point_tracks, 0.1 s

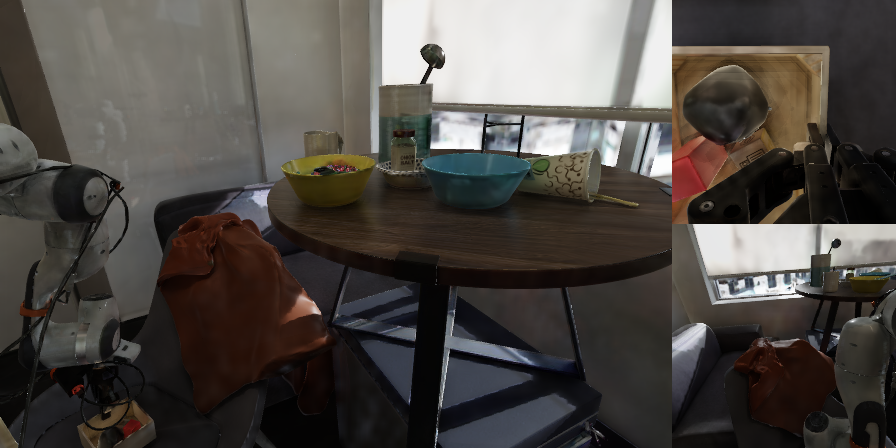R -625 514 987, -9 97 22, -79 -20 57, 6. Camera 209, -5 -93 -36
0: (103.0, 374.7, 0.960)
1: (107.3, 416.1, 0.979)
2: (103.2, 411.3, 0.994)

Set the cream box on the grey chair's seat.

0: (109.2, 376.7, 0.973)
1: (114.4, 417.4, 0.992)
2: (110.9, 414.0, 1.004)
